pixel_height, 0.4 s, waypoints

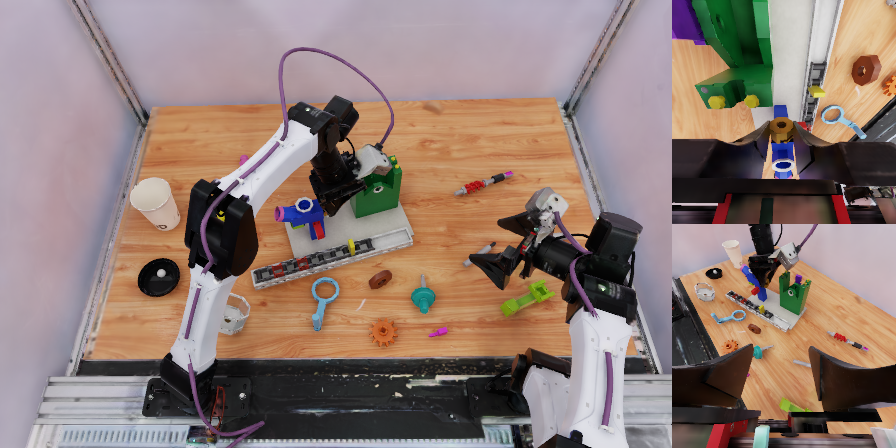R 242 739 404, -75 21 63, 64 -1 76, 86. L -43 845 555, 27 96 1, 29 -7 -96, 34. Camera 955, -3 86 51, 100 4 0

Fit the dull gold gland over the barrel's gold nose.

R490239216500499500500 L333205110499500499513
